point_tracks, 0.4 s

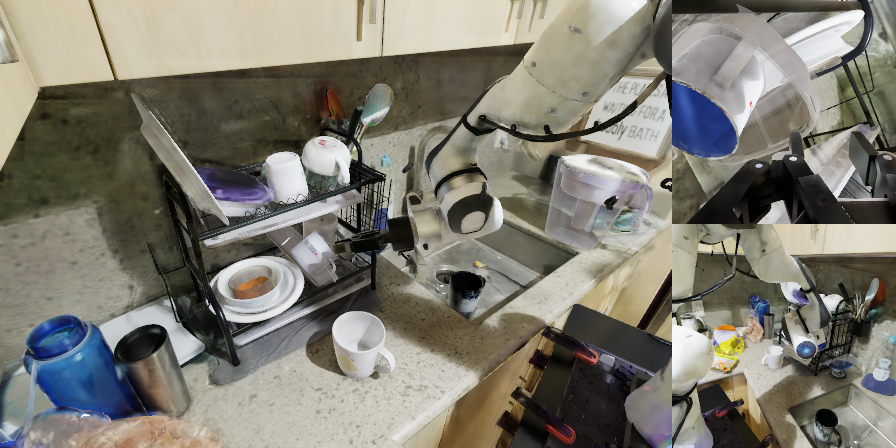R 8 51 762, -97 21 11, -9 11 -99, 40. Camera 791, -1 -86 -52
0: (392.3, 235.5, 0.749)
1: (340.4, 244.5, 0.792)
2: (338.2, 249.2, 0.733)

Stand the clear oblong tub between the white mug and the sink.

0: (376.4, 240.9, 0.758)
1: (326.2, 250.3, 0.802)
2: (322.7, 255.3, 0.743)
